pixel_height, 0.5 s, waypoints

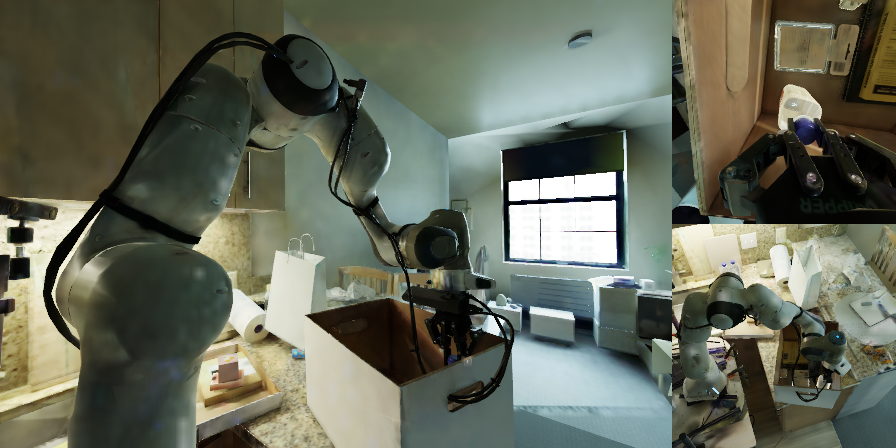R 265 312 609, 1 100 -3, -59 3 81, 30. Camera 498, 0 -1 100, 100 1 0

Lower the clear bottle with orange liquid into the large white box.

R454369171504498501470
